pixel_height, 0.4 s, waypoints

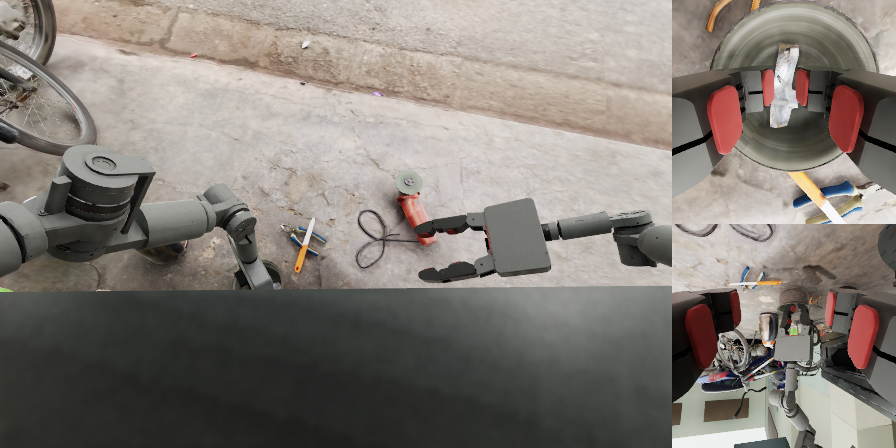R 246 844 291, -85 53 0, -1 -1 -100, 106. L -254 1043 227, -14 99 -8, -48 1 88, 38. Base. Camera 1097, 0 91 41, 100 0 0

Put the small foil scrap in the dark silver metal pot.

R423253253500500500500 L254290100500499499515 B500500500
